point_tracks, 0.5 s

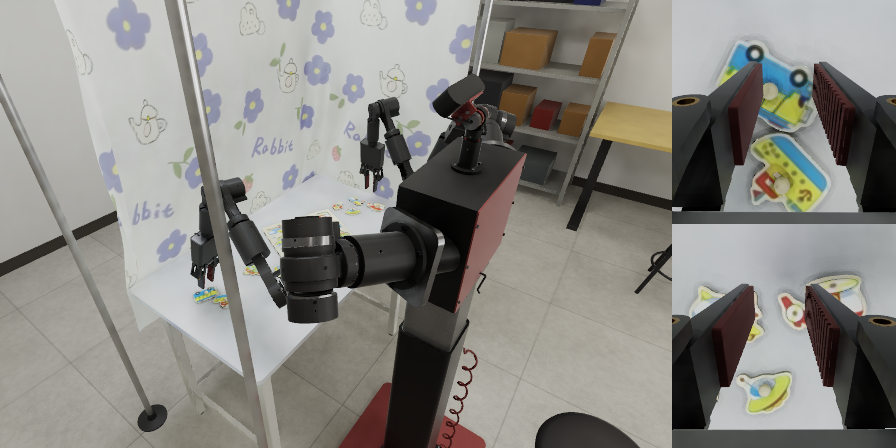R 150 -159 1728, 3 71 71, 81 40 -44, 31. L -416 181 1293, -23 71 66, 50 -50 71, 31. Camera 931, 0 -83 -56
0: (371.9, 163.9, 1.643)
1: (366.0, 184.6, 1.739)
2: (376.1, 188.9, 1.717)
10: (206.7, 255.9, 1.213)
11: (211.7, 275.9, 1.311)
12: (200.0, 285.4, 1.275)

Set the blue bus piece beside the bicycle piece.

0: (371.9, 163.9, 1.643)
1: (365.8, 184.6, 1.739)
2: (376.2, 188.9, 1.716)
10: (204.9, 260.4, 1.211)
11: (209.9, 280.3, 1.309)
12: (198.4, 290.3, 1.271)
